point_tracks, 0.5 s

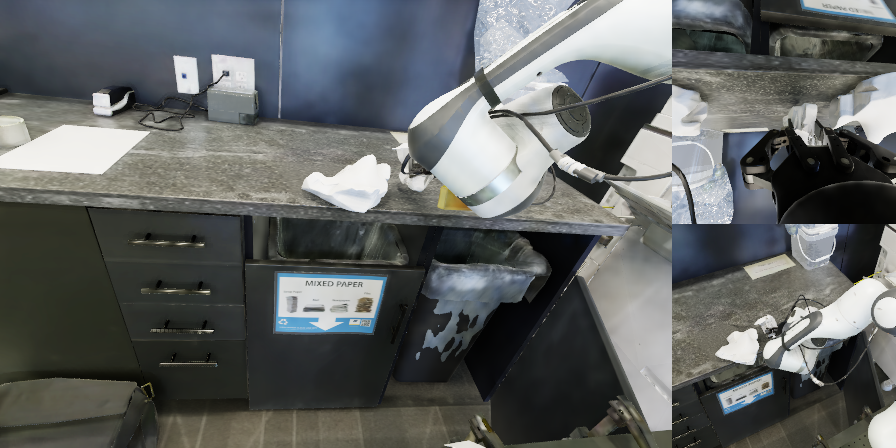R 188 -111 718, -27 8 96, -96 -4 -27, 39. Camera 344, 12 -84 -54
0: (455.6, 159.0, 0.603)
1: (433.4, 174.7, 0.726)
2: (409.4, 172.6, 0.710)

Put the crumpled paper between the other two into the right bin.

0: (484.3, 169.2, 0.555)
1: (455.3, 185.8, 0.674)
2: (446.2, 184.2, 0.672)
